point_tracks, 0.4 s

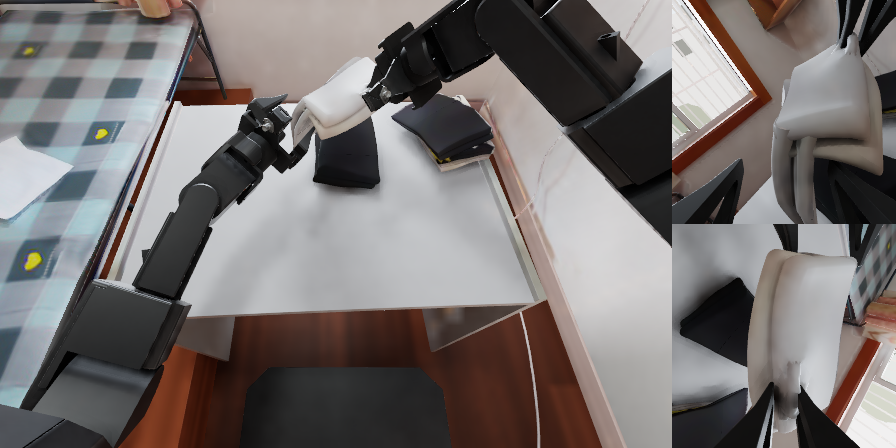R 66 -223 496, -50 0 86, -57 -75 -33, 16. L -68 -191 523, 56 -73 40, 71 67 22, 67. Base. Camera 572, 0 -50 -86
0: (432.2, 54.5, 0.392)
1: (381.1, 99.4, 0.502)
2: (369.9, 80.1, 0.490)
10: (251.1, 158.6, 0.476)
11: (315.3, 133.1, 0.533)
12: (278.7, 96.0, 0.514)
base: (0.000, 0.000, 0.000)

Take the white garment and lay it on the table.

0: (432.2, 54.6, 0.392)
1: (378.8, 95.3, 0.499)
2: (372.4, 84.5, 0.492)
10: (254.9, 156.1, 0.481)
11: (318.3, 131.4, 0.539)
12: (281.8, 94.1, 0.519)
